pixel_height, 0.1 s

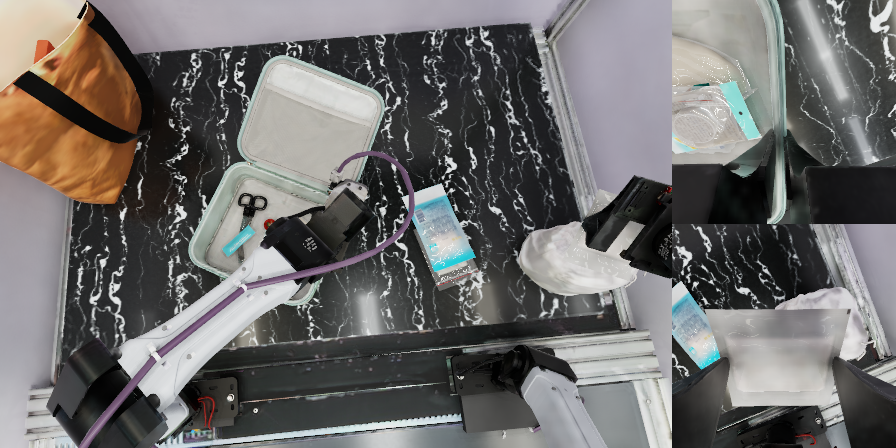R 398 497 105, 21 75 63, 95 0 -31, 85. L -21 688 103, 13 95 29, 92 -1 -38, 7. Camera 768, 0 97 23, 100 0 0

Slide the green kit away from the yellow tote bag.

R624230272500500500494 L344260081501494501493
